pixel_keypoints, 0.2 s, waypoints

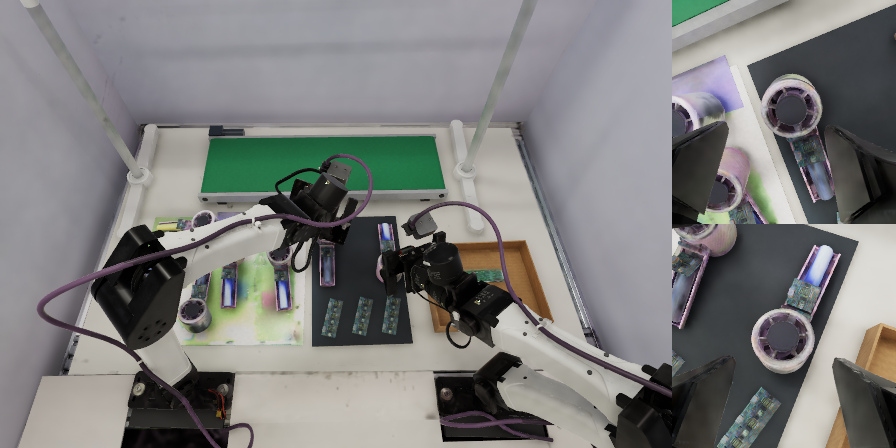R 141 88 834, -37 -36 86, 91 -30 27, 79. L -34 -4 876, 16 -18 97, 94 34 -9, 78. Camera 851, 2 -52 -86

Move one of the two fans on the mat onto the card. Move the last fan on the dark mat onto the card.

R598603500544573499585549501 L474515505508514503465490506
